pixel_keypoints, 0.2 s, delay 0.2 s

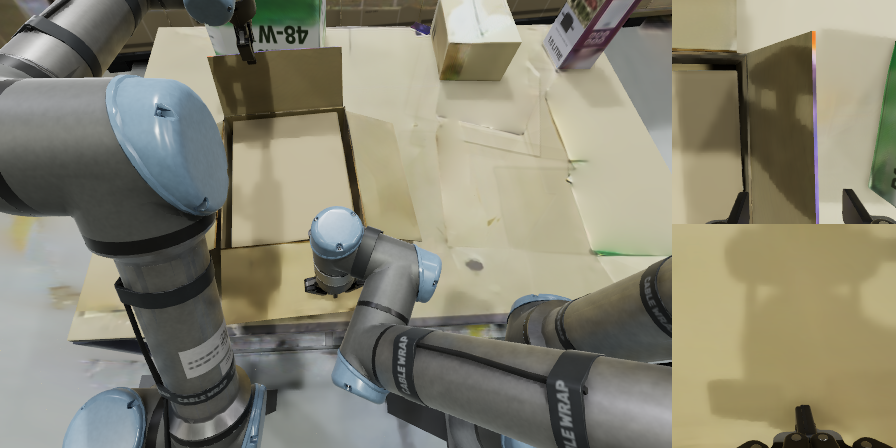R -2 153 744, -1 47 88, 99 -10 6, 0. L -208 -423 806, -3 21 98, -11 -97 21, 64. Camera 900, 1 -44 -90

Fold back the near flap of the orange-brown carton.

R493583526490607524501605524 L417177504426218504428262504
